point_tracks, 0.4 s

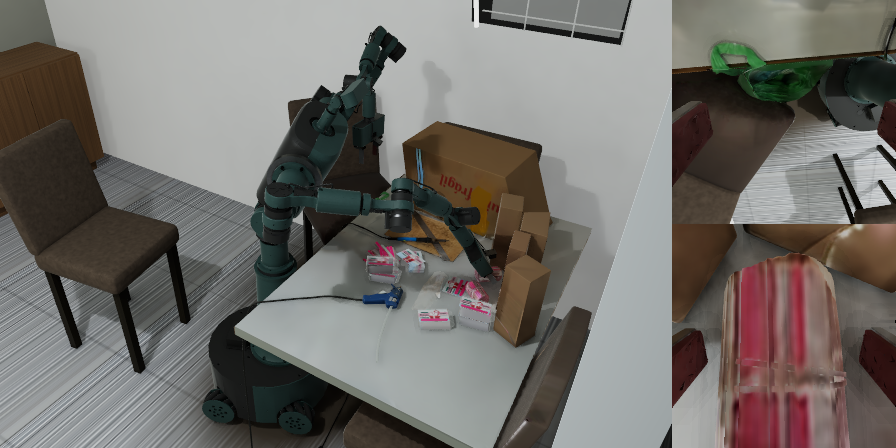R 506 160 1965, 56 64 52, 10 57 -82, 69. L 121 -256 2237, 2 84 55, -60 45 -66, 78. Base. Head -8 63. Camera 1271, 0 -83 -56
0: (473.4, 250.1, 1.903)
1: (485.4, 264.2, 2.001)
2: (493.8, 281.5, 1.928)
10: (368.7, 126.2, 2.172)
11: (360.9, 160.7, 2.205)
12: (375.6, 151.1, 2.270)
base: (0.000, 0.000, 0.000)
head: (-0.140, 1.098)

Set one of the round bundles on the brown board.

0: (473.9, 251.0, 1.905)
1: (485.8, 265.0, 2.004)
2: (494.3, 282.4, 1.931)
10: (368.8, 126.3, 2.172)
11: (360.8, 160.8, 2.205)
12: (375.6, 151.1, 2.270)
base: (0.000, 0.000, 0.001)
head: (-0.139, 1.098)
